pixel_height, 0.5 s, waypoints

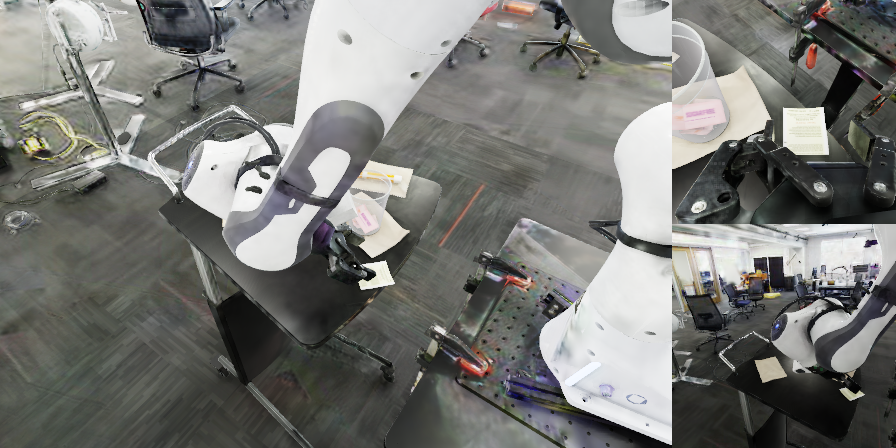R 54 565 461, 69 71 15, 20 1 -98, 72. Camera 624, 0 72 69, 100 0 0

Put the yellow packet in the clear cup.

R362274011498499499501
